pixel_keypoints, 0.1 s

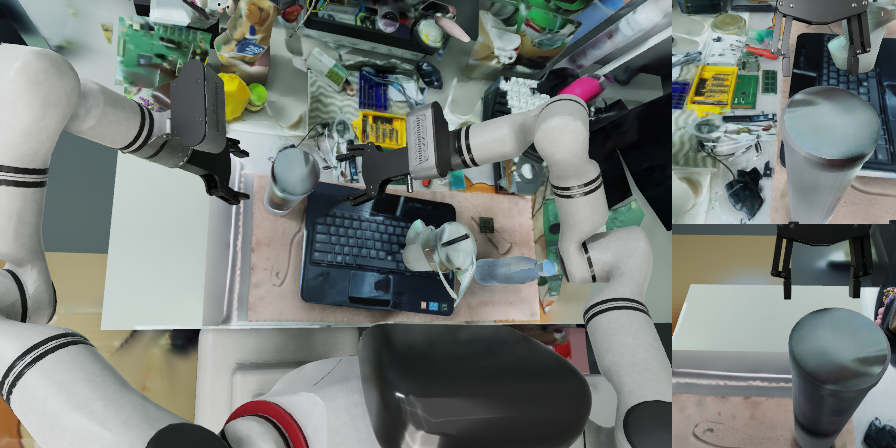R 17 -79 713, -80 14 58, -5 -98 17, 63. L -151 -78 668, 38 14 91, 4 98 -17, 63. Camera 855, 27 -18 -95

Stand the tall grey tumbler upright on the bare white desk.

R552416541493473537492404536 L371406569419472558419401557
